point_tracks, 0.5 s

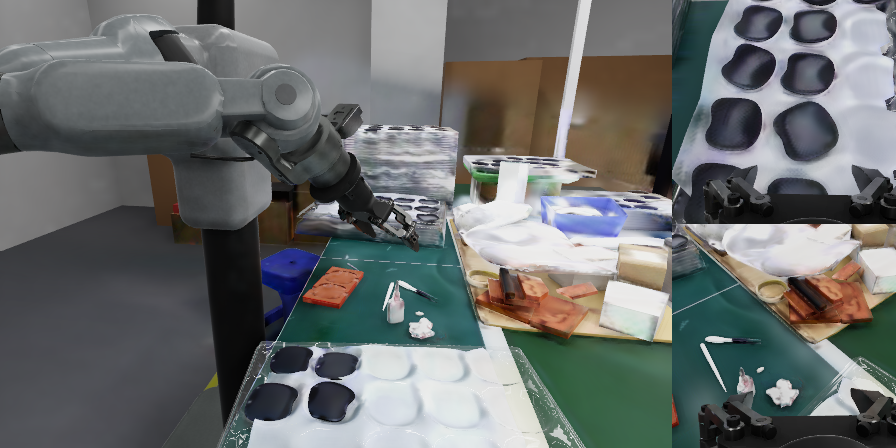R 96 29 651, 52 52 68, 68 22 -70, 89. L -18 -160 1481, 53 83 17, -17 30 -94, 89. Camera 473, 0 -95 -31
0: (359.2, 201.0, 0.570)
1: (369.6, 233.8, 0.689)
2: (422.0, 250.8, 0.613)
10: (314.0, 153.4, 1.460)
11: (328.4, 184.2, 1.430)
12: (333.8, 178.2, 1.532)

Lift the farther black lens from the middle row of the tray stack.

0: (359.6, 200.8, 0.570)
1: (370.0, 233.8, 0.689)
2: (422.5, 250.6, 0.613)
10: (316.8, 156.3, 1.450)
11: (333.2, 186.9, 1.425)
12: (335.4, 180.7, 1.529)
